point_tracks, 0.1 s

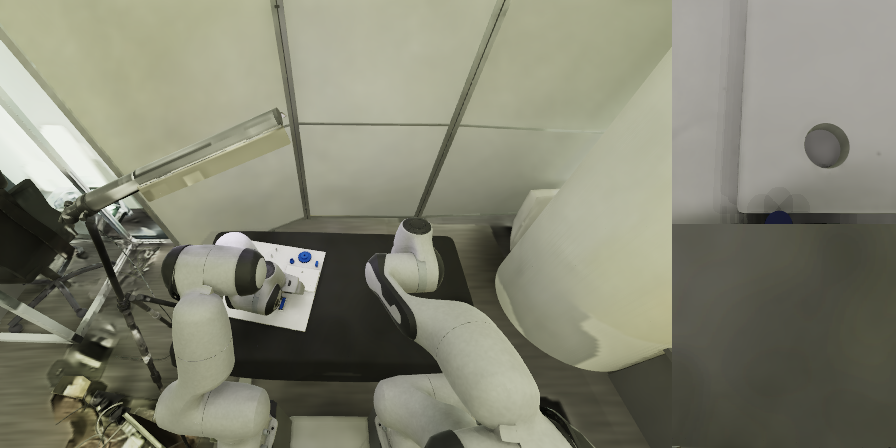R 198 186 910, 0 65 76, 100 -4 3, 78. L -226 279 1213, 5 44 90, 98 14 -12, 12. Camera 1116, 0 -66 -75
0: (404.9, 261.5, 0.819)
1: (382.9, 282.7, 0.909)
2: (413.3, 281.4, 0.912)
10: (276.2, 282.2, 1.106)
11: (286.5, 290.1, 1.211)
12: (279.3, 288.9, 1.215)

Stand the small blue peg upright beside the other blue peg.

10: (275.1, 280.2, 1.088)
11: (284.2, 288.5, 1.193)
12: (279.6, 287.7, 1.196)
